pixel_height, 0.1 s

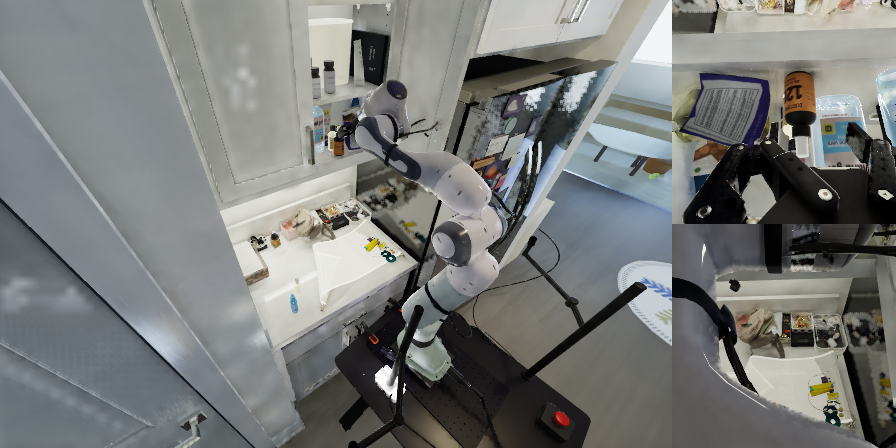R 49 449 1056, -38 68 63, -86 -1 -51, 69. Camera 1099, 0 66 75, 100 0 0

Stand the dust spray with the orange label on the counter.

R348135650501502500499
